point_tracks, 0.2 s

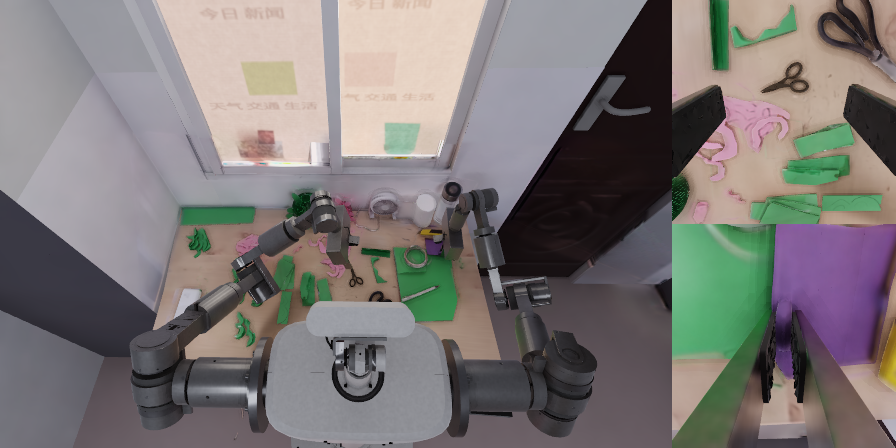R 407 106 1403, 3 55 83, 8 -83 55, 8. L 45 104 1249, 27 54 80, -8 84 -54, 80. Camera 1276, -3 -55 -84
0: (451.1, 235.4, 1.303)
1: (444.0, 255.4, 1.395)
2: (443.4, 248.9, 1.410)
10: (340.0, 236.7, 1.153)
11: (348.4, 268.3, 1.222)
12: (350.3, 242.0, 1.276)

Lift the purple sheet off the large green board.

0: (453.2, 233.5, 1.290)
1: (445.8, 252.6, 1.386)
2: (445.4, 247.9, 1.396)
10: (340.0, 236.7, 1.153)
11: (348.4, 268.2, 1.223)
12: (350.3, 242.0, 1.276)
